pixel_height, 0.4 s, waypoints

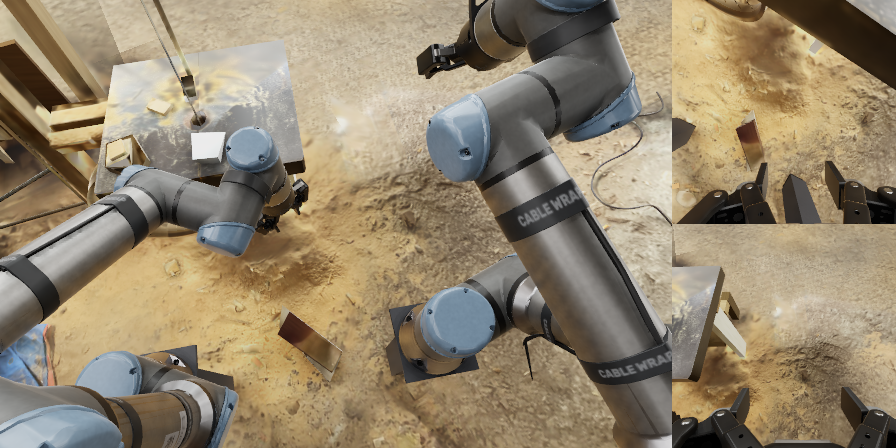R 192 530 510, -10 88 46, 98 1 18, 87. L -114 834 371, 5 100 7, 75 -9 66, 57. Camera 1455, 0 92 40, 100 0 0

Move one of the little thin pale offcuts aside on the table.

L219163742496513500501
